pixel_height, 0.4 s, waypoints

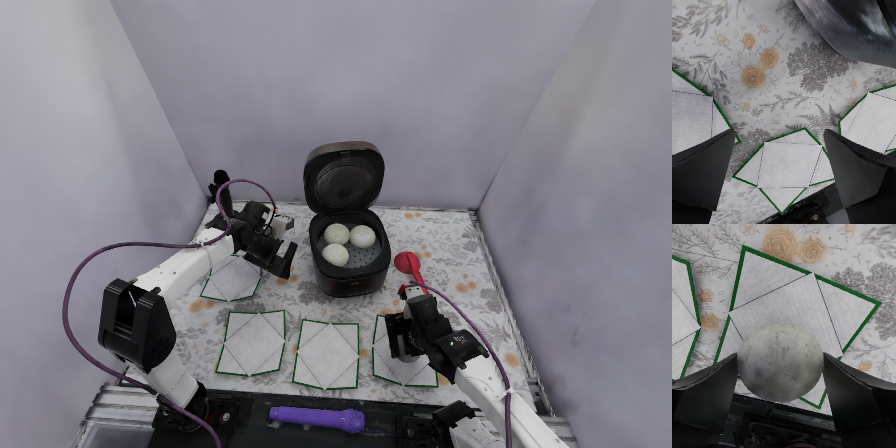R 192 761 254, -13 85 51, 98 3 20, 80. L -176 709 446, 34 89 30, 84 -15 -52, 92. Camera 850, 0 75 66, 100 -1 0

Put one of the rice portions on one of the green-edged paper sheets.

R404345040497501496497 L276268141
